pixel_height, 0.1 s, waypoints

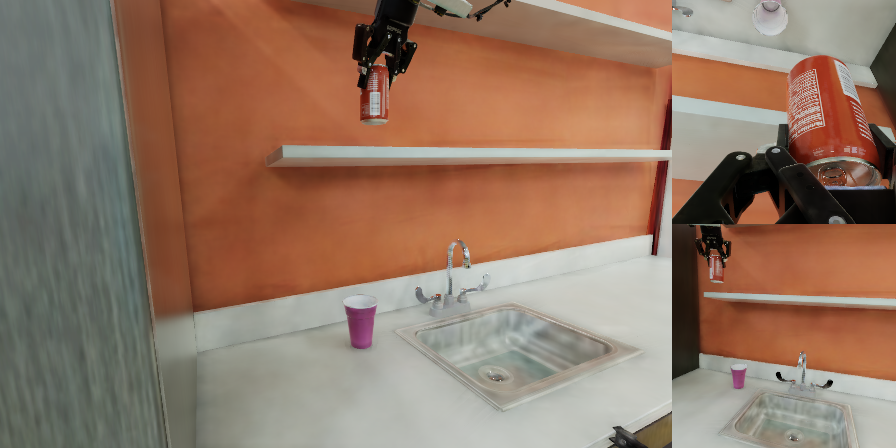R 81 -178 677, -27 90 34, -80 -2 -59, 58. Camera 438, 0 14 99, 100 3 0

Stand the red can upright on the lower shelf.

R359093627499509497460
